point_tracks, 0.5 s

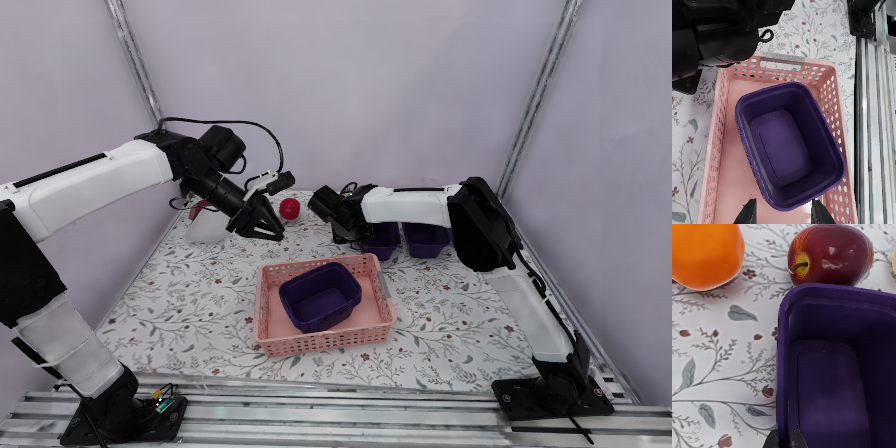R 56 22 858, 18 11 98, 97 -16 -16, 5. L -117 16 612, 73 57 38, 12 44 -89, 28. Camera 638, -2 -78 -63
0: (349.9, 227.5, 0.740)
1: (351.4, 232.5, 0.860)
2: (360.3, 231.2, 0.856)
10: (225.8, 196.0, 0.567)
11: (277.1, 237.9, 0.591)
12: (278.4, 226.8, 0.633)

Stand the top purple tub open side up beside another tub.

0: (349.9, 227.5, 0.738)
1: (352.6, 232.5, 0.857)
2: (359.7, 231.3, 0.853)
10: (225.8, 196.1, 0.567)
11: (277.1, 238.0, 0.591)
12: (278.4, 226.8, 0.633)
